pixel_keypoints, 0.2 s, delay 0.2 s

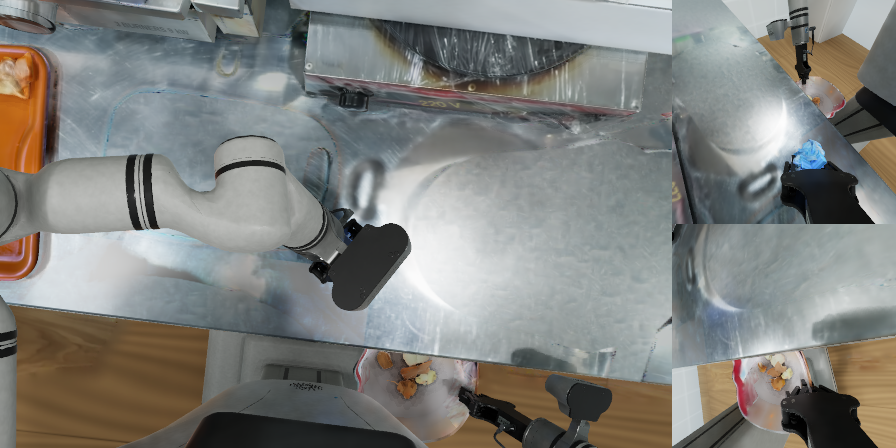R 216 280 885, -50 -17 85, 81 25 53, 4. L 19 48 737, 27 24 93, -65 76 -1, 37. Camera 808, 4 2 -100

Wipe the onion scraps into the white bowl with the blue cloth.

R688807500626752501634754498 L468502499493538499502520499
